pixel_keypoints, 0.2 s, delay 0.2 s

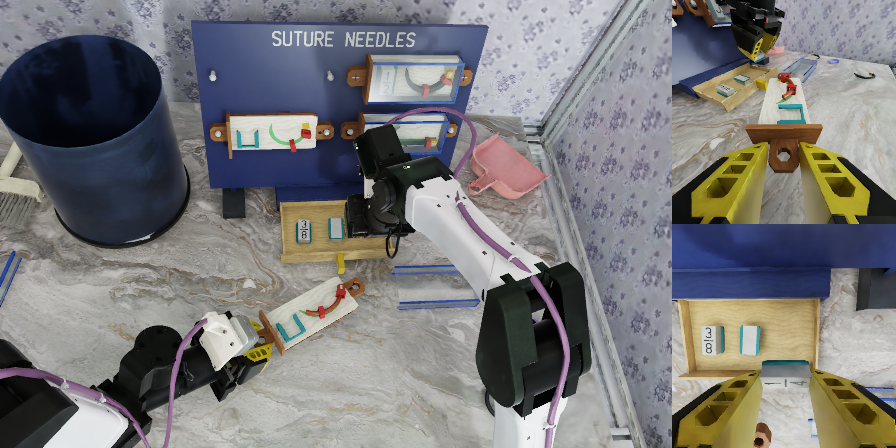R 59 3 899, -14 22 97, 99 -5 15, 41. L -115 175 800, 75 -23 62, 55 74 -39, 28. Camera 841, 11 -51 -85

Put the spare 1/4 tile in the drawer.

R544487548516511543542509540 L351720500430687503418659497
